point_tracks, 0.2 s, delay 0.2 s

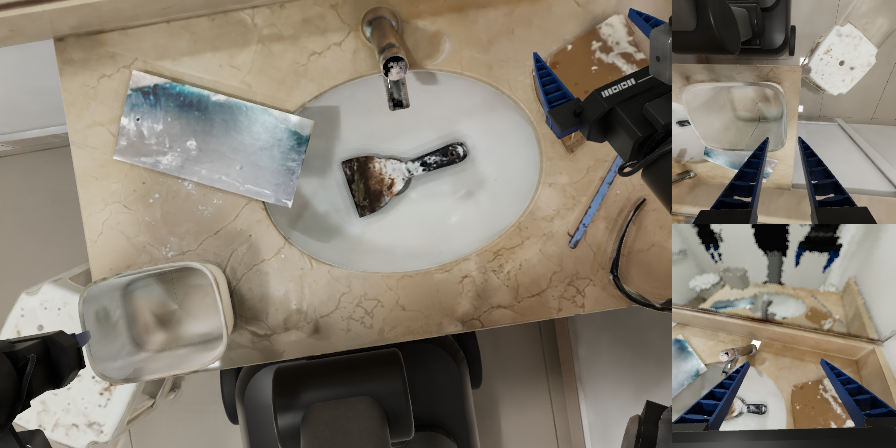R 256 -184 590, -33 -78 54, 91 -41 -4, 101. L -316 134 680, 10 -5 99, -98 19 10, 40. Camera 831, -2 3 -100
0: (663.1, 123.4, 0.525)
1: (533.3, 67.9, 0.593)
2: (644.1, 17.3, 0.588)
10: (-3.7, 369.1, 0.560)
11: (42.1, 343.1, 0.683)
12: (89.5, 334.4, 0.677)

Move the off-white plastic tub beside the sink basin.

10: (5.9, 364.3, 0.575)
11: (49.2, 340.5, 0.697)
12: (96.0, 331.8, 0.691)
